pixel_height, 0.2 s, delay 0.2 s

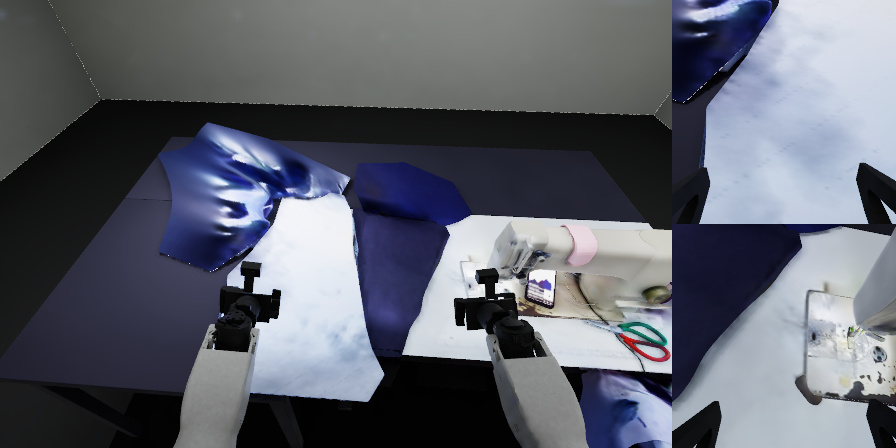R 344 729 435, 7 61 79, 99 -14 2, 90. L -206 714 452, -4 58 81, 99 13 -4, 89. Base. Camera 865, 0 72 69, 100 1 0

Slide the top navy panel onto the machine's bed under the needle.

R476300136500500500499 L256292151500500500499 B519508504
